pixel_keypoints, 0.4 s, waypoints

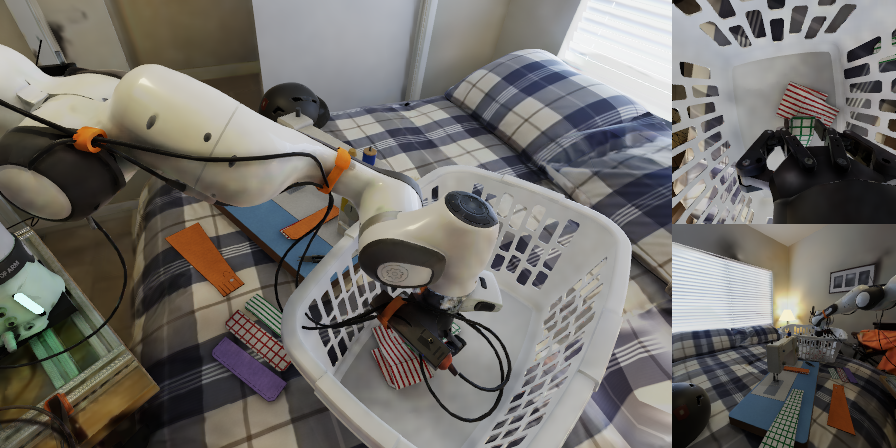R 158 231 673, -3 73 68, -65 -53 54, 47. Camera 732, 2 -71 -70

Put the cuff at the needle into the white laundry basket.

R596634517595700523572668513
